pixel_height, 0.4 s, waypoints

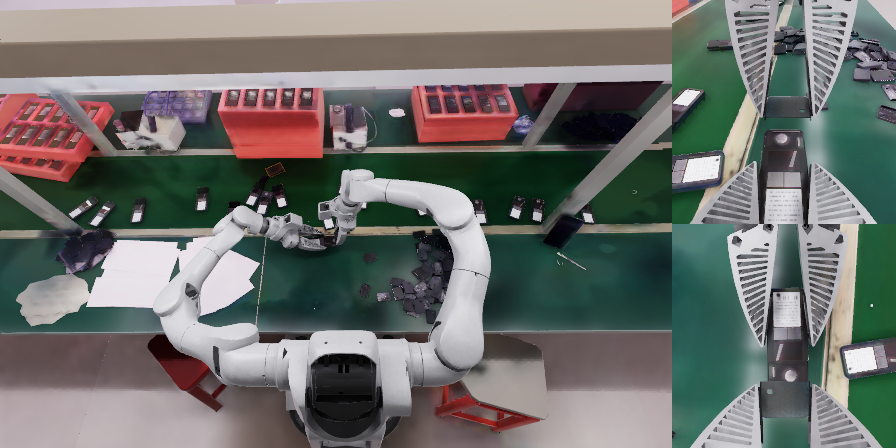R -20 1166 624, -17 99 -1, -9 -1 100, 46. L -87 1202 621, 76 64 8, 11 0 -99, 48. Camera 1269, -2 86 50, 100 3 0

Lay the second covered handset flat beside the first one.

R335237098500499500489 L320241069500500500486
